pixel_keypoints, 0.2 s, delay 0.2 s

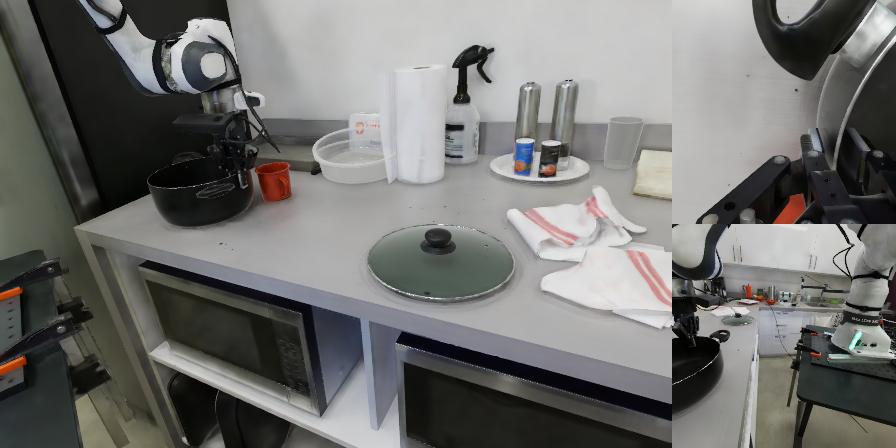R -230 -99 956, 7 89 44, -90 -13 40, 22. Camera 385, -10 -90 -43

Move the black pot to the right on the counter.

R393352493407429498400428489
